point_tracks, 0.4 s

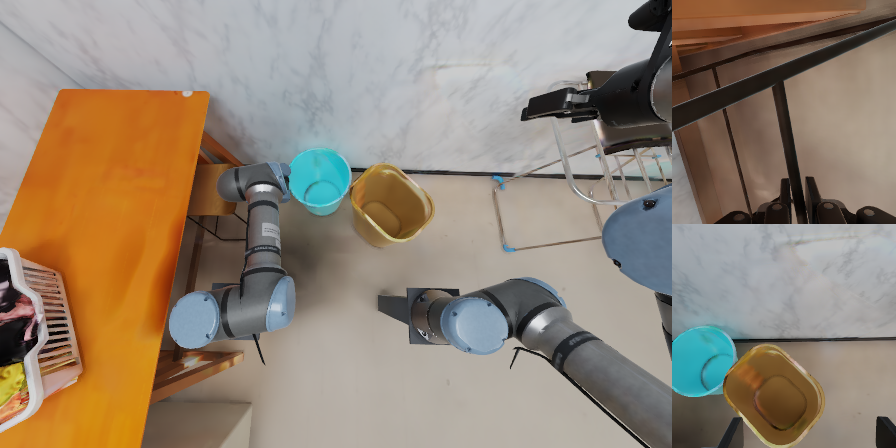R 373 -190 416, 0 -24 97, 100 4 1, 87. L -475 -178 1400, -69 31 65, 73 32 61, 14. Camera 1514, 0 -27 -96
0: (630.6, 96.4, 0.300)
1: (517.9, 114.4, 0.416)
2: (578.3, 117.1, 0.417)
10: (265.7, 185.4, 1.322)
11: (258.3, 195.1, 1.410)
12: (253.0, 192.8, 1.390)

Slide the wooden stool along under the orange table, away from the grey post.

10: (265.8, 185.7, 1.326)
11: (257.5, 195.0, 1.410)
12: (254.3, 193.6, 1.398)
